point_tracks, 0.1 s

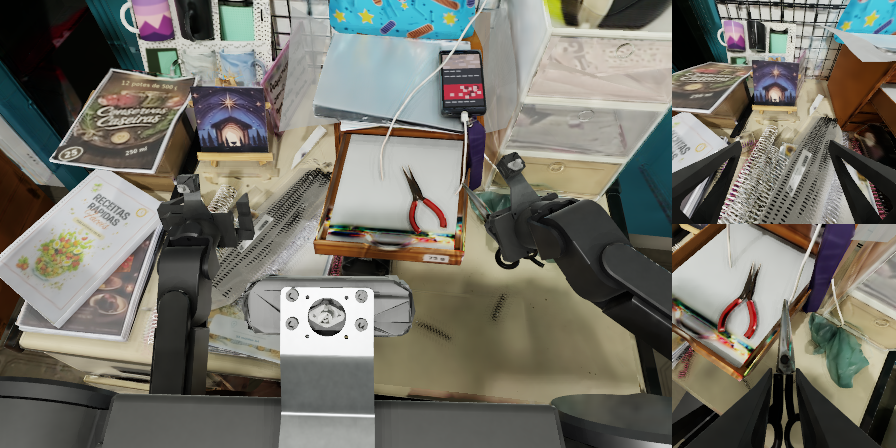R 252 1 723, -19 -4 98, 91 -39 16, 26. L -207 -41 806, 4 -60 80, 100 -2 -7, 99. Camera 841, -4 -52 -85
0: (547.5, 228.5, 0.605)
1: (485.4, 230.5, 0.719)
2: (510.6, 218.9, 0.727)
10: (197.2, 244.4, 0.711)
11: (250.6, 199.4, 0.802)
12: (183.1, 200.8, 0.810)

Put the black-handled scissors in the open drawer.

0: (493.9, 213.0, 0.619)
1: (447.6, 212.3, 0.734)
2: (458.9, 207.8, 0.738)
